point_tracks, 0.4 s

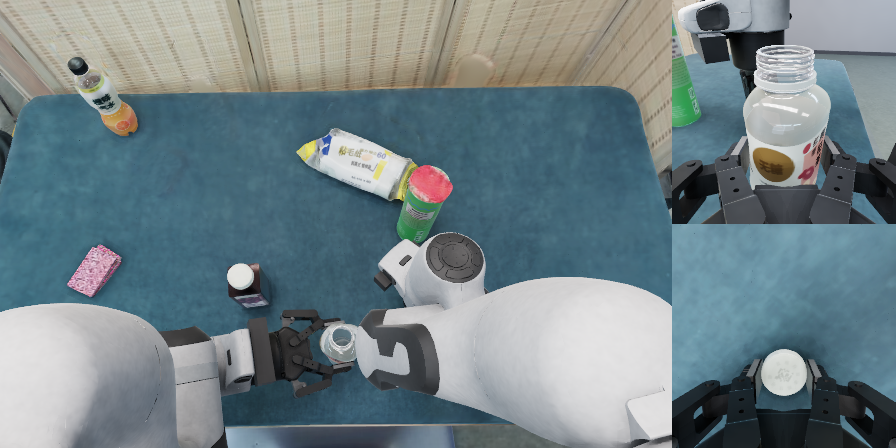R 149 167 856, 2 39 92, 73 -63 25, 37. L 7 200 759, 93 -7 35, 21 90 -39, 58. Camera 875, -2 -39 -92
0: (426.4, 298.0, 0.745)
1: (405.3, 323.9, 0.848)
2: (426.3, 303.1, 0.863)
10: (268.9, 357.1, 0.716)
11: (345.4, 368.7, 0.744)
12: (335.3, 321.9, 0.774)

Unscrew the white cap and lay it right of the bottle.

0: (427.2, 297.1, 0.739)
1: (400.6, 328.3, 0.839)
2: (431.9, 297.5, 0.860)
10: (266.6, 357.2, 0.717)
11: (345.2, 377.2, 0.738)
12: (331.7, 314.0, 0.779)
